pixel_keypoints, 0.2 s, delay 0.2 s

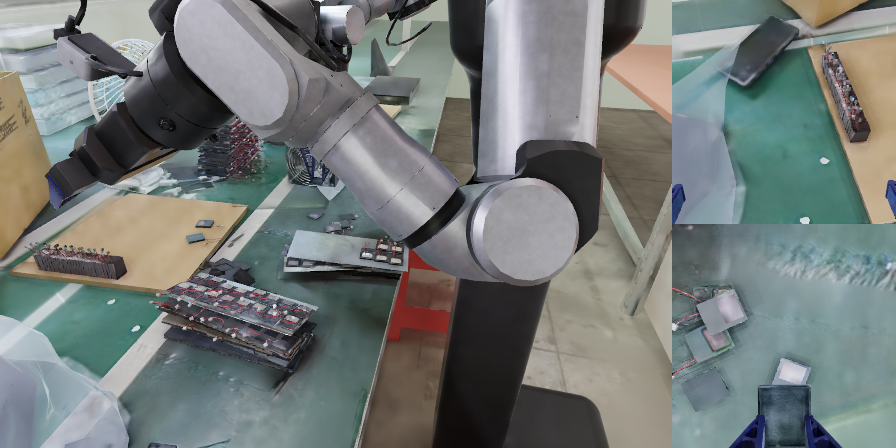R -37 -96 931, -8 97 23, -98 -12 18, 22. L -274 -47 527, -76 35 56, 39 -44 81, 103. Camera 461, 0 -87 -49

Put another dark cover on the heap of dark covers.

R486332499489424497474422495 L318368500302411500215471501
